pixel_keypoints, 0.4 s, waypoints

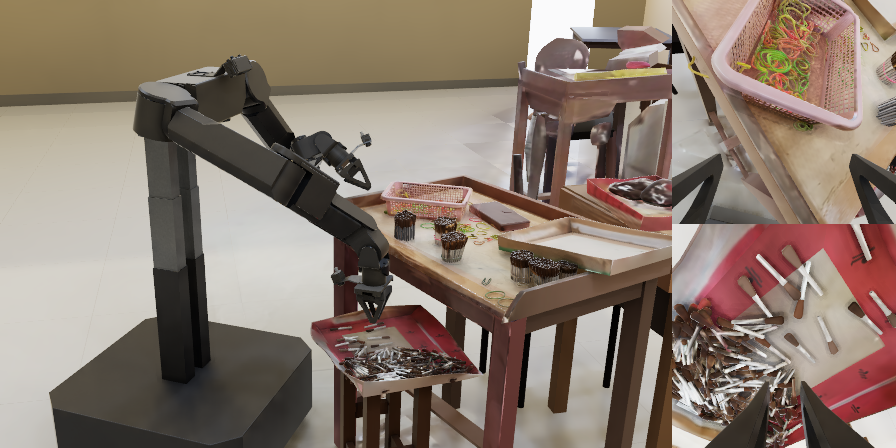R 92 220 1830, 3 95 32, 37 -31 87, 23. L 85 -109 2138, 72 69 -6, -5 -3 -100, 99. Camera 695, 0 -94 -34

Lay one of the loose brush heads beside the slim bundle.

R544578509545651511543641509 L500397500530439502531444498
